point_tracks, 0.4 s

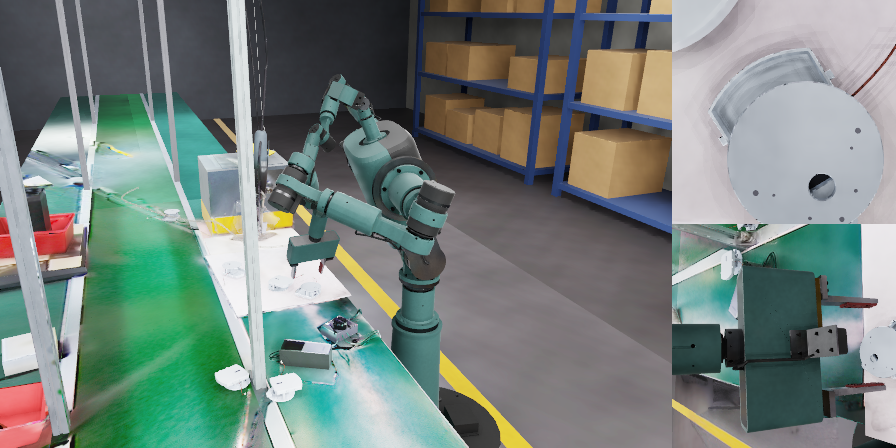R -120 -102 1897, -18 80 -58, -26 53 81, 86. L -91 150 1860, -19 75 63, 89 -13 43, 86. Base. Head 6 63. Camera 860, 0 -94 -34
0: (306.2, 164.4, 1.966)
1: (302.1, 182.4, 1.854)
2: (295.2, 201.3, 1.940)
10: (313.6, 243.9, 1.784)
11: (322.3, 268.9, 1.882)
12: (291.7, 274.6, 1.837)
base: (0.000, 0.000, 0.000)
head: (0.098, 1.097)

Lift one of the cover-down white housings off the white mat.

0: (306.2, 164.5, 1.966)
1: (302.1, 182.5, 1.854)
2: (295.2, 201.3, 1.940)
10: (308.9, 243.7, 1.801)
11: (309.7, 266.2, 1.908)
12: (283.1, 273.5, 1.841)
head: (0.097, 1.097)
